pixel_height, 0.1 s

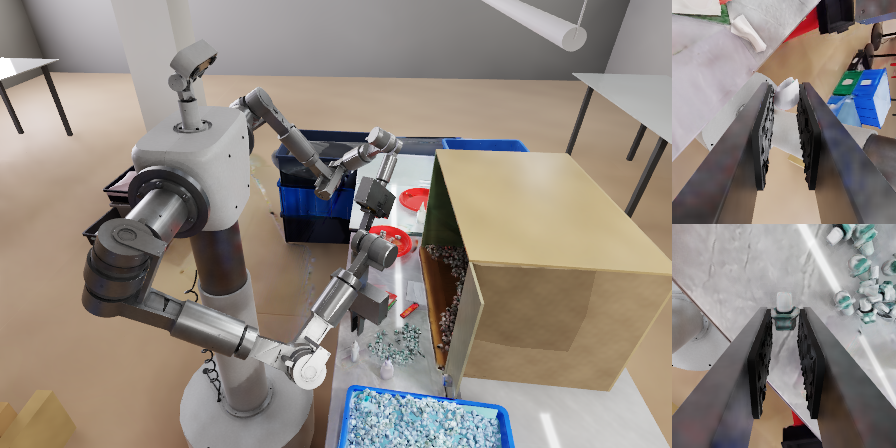R 61 915 803, 0 100 0, 76 0 -65, 14. L 83 775 1063, -35 71 -62, -53 -69 -49, 12. Base. Camera 967, 0 56 83, 100 0 0

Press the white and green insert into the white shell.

R357326063500483500495 L362236192500500500494 B500500500
